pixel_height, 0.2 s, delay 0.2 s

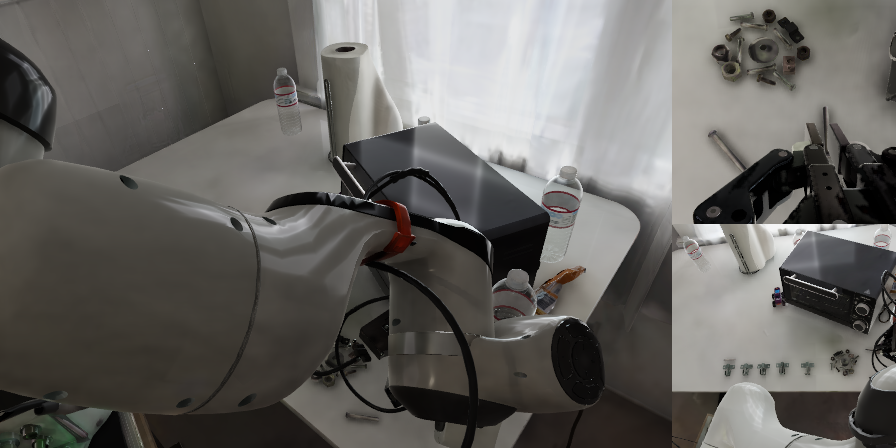R 44 606 399, -38 77 51, 80 -1 60, 13. Camera 647, -5 62 78, 100 9 0

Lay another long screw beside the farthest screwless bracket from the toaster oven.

R410372037501500502499
